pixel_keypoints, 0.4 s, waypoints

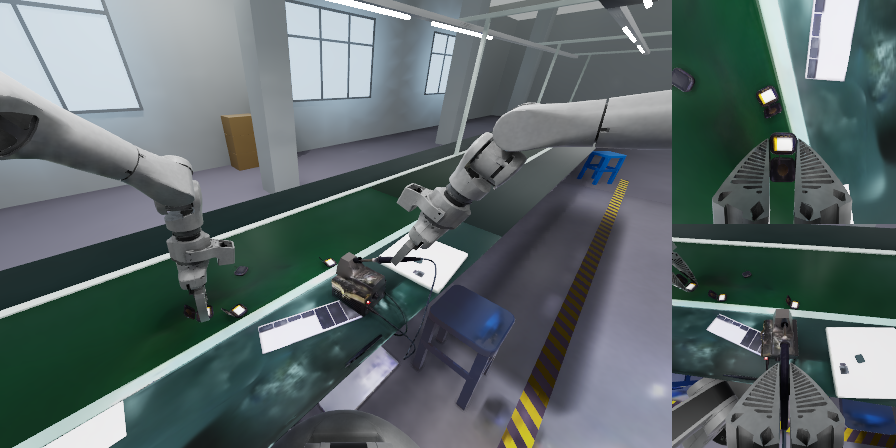R 170 97 677, -32 64 70, 67 -37 64, 14. L -366 238 683, -9 89 45, 46 44 -77, 46. Base. Camera 634, 0 -87 -50

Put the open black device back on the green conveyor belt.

R584514505557556508562549500 L355575513363636518363615507 B500500500
